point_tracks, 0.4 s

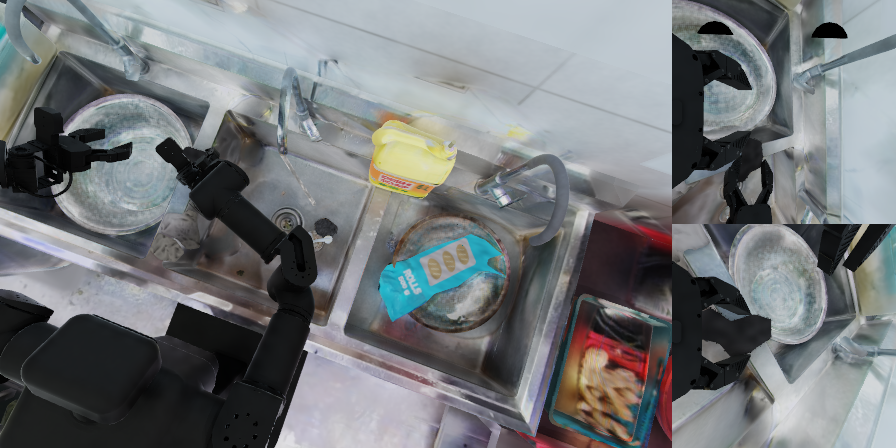R -416 -185 1102, -38 -34 86, 76 -65 8, 80. L -586 -226 989, 25 -42 87, 91 42 -6, 81. Camera 1087, 0 -13 -99
0: (199.7, 171.2, 0.999)
1: (183.8, 172.9, 1.098)
2: (210.2, 151.8, 1.106)
10: (79.5, 151.3, 0.885)
11: (134.2, 147.7, 0.986)
12: (101.7, 132.5, 0.992)

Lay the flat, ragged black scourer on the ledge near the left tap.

0: (198.5, 172.8, 0.953)
1: (182.4, 174.2, 1.052)
2: (210.6, 152.7, 1.061)
10: (80.5, 152.0, 0.886)
11: (134.8, 148.3, 0.988)
12: (102.6, 133.3, 0.994)
